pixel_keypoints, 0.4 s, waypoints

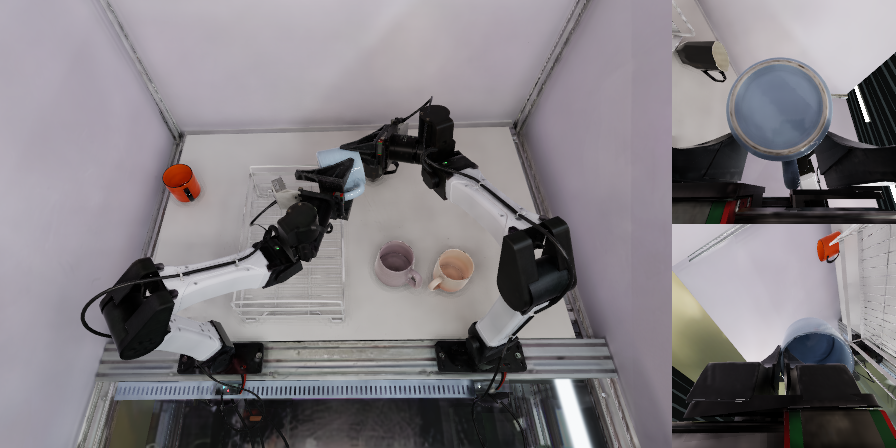R 25 -161 801, -93 -20 31, 3 79 62, 4. L 25 -101 809, 29 -83 49, -8 -53 -85, 88. Camera 953, -4 -51 -86

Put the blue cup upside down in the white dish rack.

R567400502511384504512395499 L496492508511400511514445503
